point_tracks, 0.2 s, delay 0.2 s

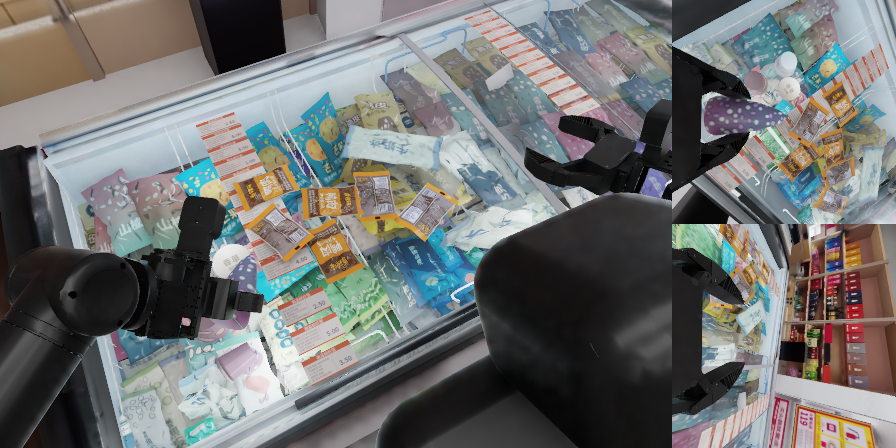R 332 -148 772, -65 -48 59, 74 -58 35, 94. L -159 121 744, 16 20 97, 98 12 -18, 58. Camera 757, 0 -51 -86
0: (606.8, 164.3, 0.701)
1: (514.4, 153.1, 0.752)
2: (554.8, 118.1, 0.792)
10: (204.5, 296.1, 0.628)
11: (260.0, 303.2, 0.737)
12: (214.4, 296.0, 0.751)

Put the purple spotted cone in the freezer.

10: (177.4, 328.8, 0.610)
11: (236.5, 327.8, 0.721)
12: (193.6, 324.3, 0.733)
